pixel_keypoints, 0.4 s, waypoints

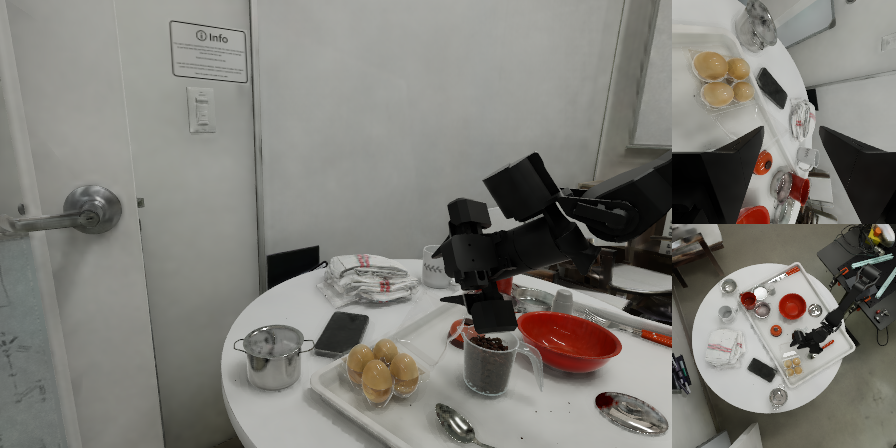R 164 80 604, -52 35 78, -10 -93 36, 64. Camera 419, 2 -97 -25

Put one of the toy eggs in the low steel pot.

R675541494611613497601539493
